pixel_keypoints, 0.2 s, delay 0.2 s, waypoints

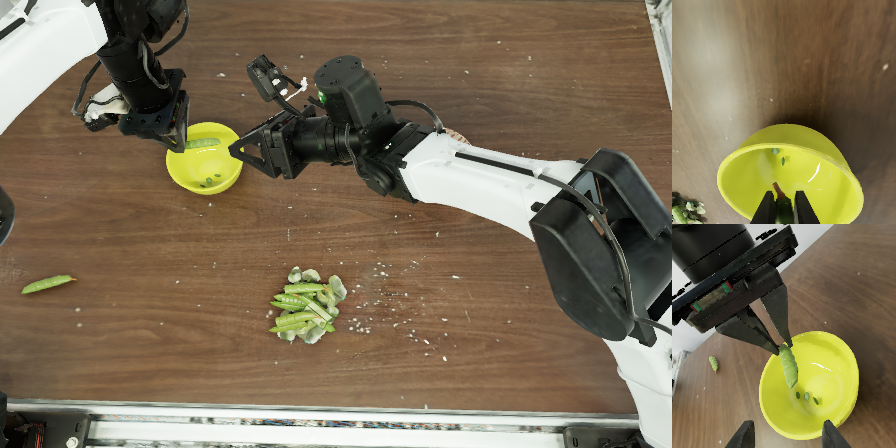R -122 -108 705, -91 -2 41, 36 -52 78, 36. L -224 -116 736, 12 50 86, 6 -87 50, 10. Camera 726, -1 -36 -93

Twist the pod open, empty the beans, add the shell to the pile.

R489375499398397496420369500 L305283498344366497340387500
